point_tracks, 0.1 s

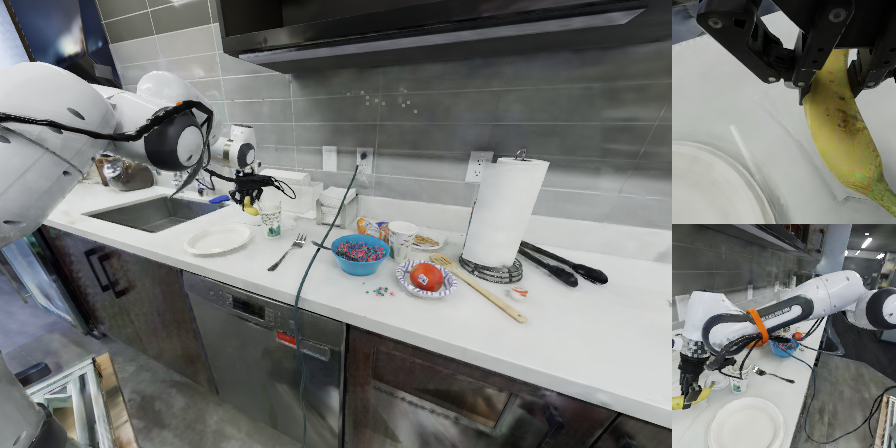R -389 -72 995, -17 80 58, 81 -22 54, 32. Camera 402, 1 -92 -40
0: (246.0, 182.9, 0.926)
1: (241.3, 208.6, 0.981)
2: (253.5, 206.5, 1.009)

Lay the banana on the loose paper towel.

0: (248.0, 185.4, 0.948)
1: (243.6, 210.3, 1.005)
2: (255.3, 208.2, 1.033)
